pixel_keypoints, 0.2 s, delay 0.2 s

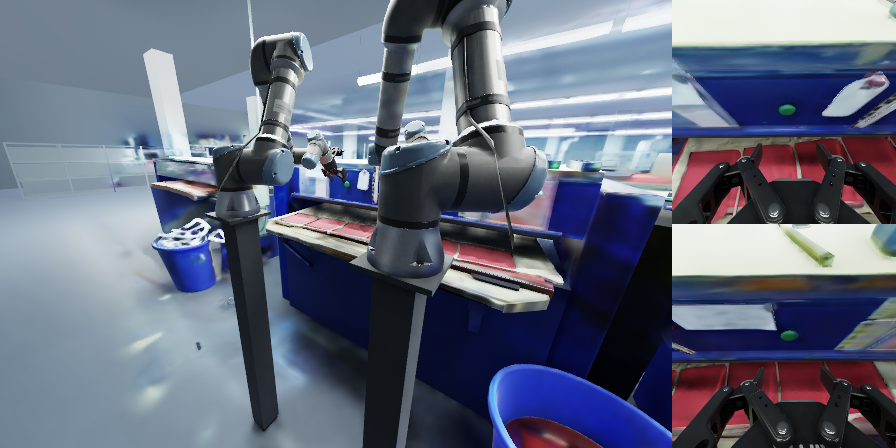R 400 -160 1042, 39 58 72, 79 18 -58, 86. L 16 -244 1324, 39 57 72, 79 19 -58, 83. Camera 488, 0 -95 -30

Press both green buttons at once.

R584418498575446502602449495 L494414499511438496495436503
